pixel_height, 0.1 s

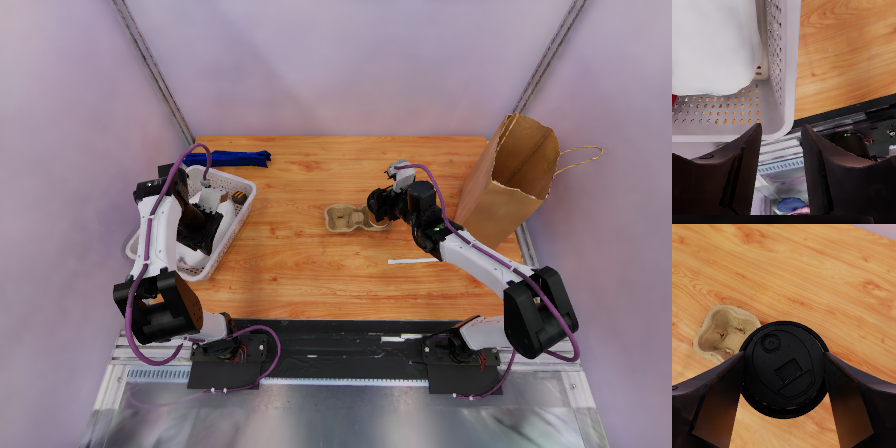R 128 776 541, -43 37 83, 89 0 46, 72. L -355 792 398, 6 99 15, 93 -1 -36, 36. Camera 954, -1 86 51, 100 1 0

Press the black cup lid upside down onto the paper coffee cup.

R380194172503499501493 L203247162500500500501
